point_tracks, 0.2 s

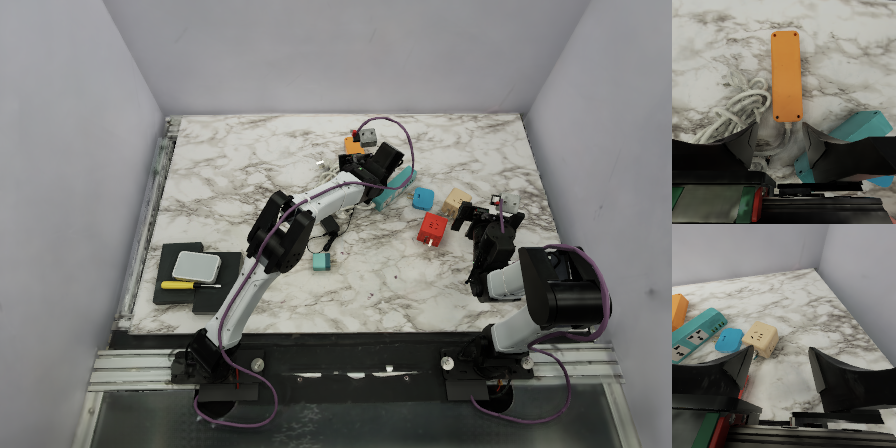R 369 -30 1018, 22 -76 61, 97 21 -8, 89. L 66 -131 1121, -12 -39 91, 99 -13 8, 70. Camera 960, 0 -49 -87
0: (481.0, 249.8, 0.945)
1: (459.6, 207.5, 1.023)
2: (502.7, 216.7, 1.013)
10: (367.8, 190.9, 1.011)
11: (375.3, 175.4, 1.124)
12: (343.6, 179.4, 1.117)

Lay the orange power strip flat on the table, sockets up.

0: (481.1, 249.8, 0.945)
1: (459.6, 207.5, 1.023)
2: (502.7, 216.6, 1.013)
10: (371.7, 190.9, 1.014)
11: (377.4, 174.7, 1.127)
12: (346.4, 179.2, 1.118)
